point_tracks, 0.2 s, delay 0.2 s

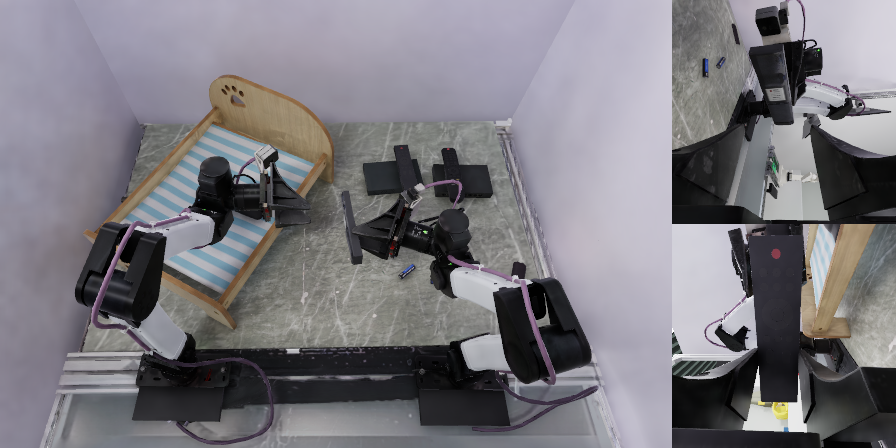R 47 21 848, -94 -30 18, 0 50 86, 41. L -67 -29 860, 100 -4 8, 6 -37 -93, 70. Camera 958, 2 -50 -86
0: (414.5, 252.0, 0.827)
1: (359.3, 227.0, 0.822)
2: (358.0, 241.0, 0.875)
10: (246.8, 212.4, 0.851)
11: (303.9, 201.6, 0.818)
12: (304.5, 218.6, 0.902)

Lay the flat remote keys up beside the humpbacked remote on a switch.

0: (418.9, 235.7, 0.832)
1: (366.3, 212.3, 0.864)
2: (367.2, 216.4, 0.882)
10: (236.9, 209.5, 0.846)
11: (296.6, 199.3, 0.833)
12: (291.4, 208.9, 0.919)
